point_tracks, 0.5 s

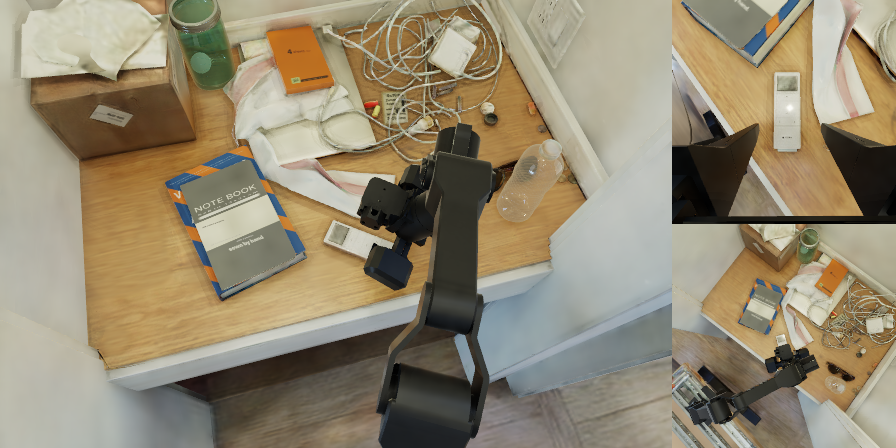R 75 19 770, -38 25 89, 39 -83 39, 72. Camera 775, 0 -42 -91
0: (424.4, 216.6, 0.663)
1: (373.0, 261.4, 0.752)
2: (393.4, 212.3, 0.788)

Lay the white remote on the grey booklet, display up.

0: (409.4, 228.3, 0.710)
1: (363.2, 269.3, 0.799)
2: (382.1, 222.3, 0.835)
